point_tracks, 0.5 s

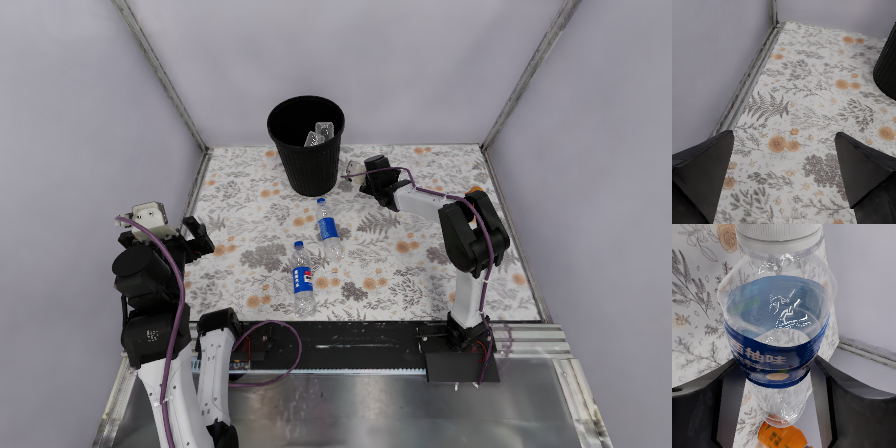R 173 -151 950, 5 -40 92, 31 -87 -39, 53. L -345 16 628, -29 -71 64, 96 -26 14, 84. Camera 855, -1 -51 -86
0: (392.4, 189.2, 0.840)
1: (383.5, 189.0, 0.964)
2: (391.8, 168.9, 0.936)
10: (176.8, 276.2, 0.551)
11: (204.6, 225.3, 0.635)
12: (156.3, 237.5, 0.620)

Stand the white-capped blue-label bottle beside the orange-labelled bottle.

0: (407.5, 196.5, 0.818)
1: (405.9, 177.4, 0.916)
2: (420.2, 171.2, 0.885)
10: (176.8, 276.2, 0.551)
11: (204.7, 225.3, 0.635)
12: (156.3, 237.6, 0.620)
